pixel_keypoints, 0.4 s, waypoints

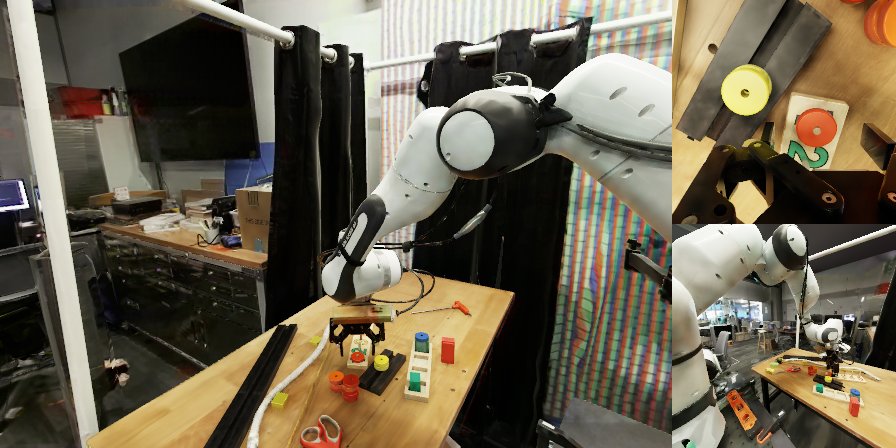R 57 343 864, 4 97 23, -100 4 1, 74. Camera 561, -5 -97 -22

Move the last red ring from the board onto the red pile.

R520633502540693501503696501
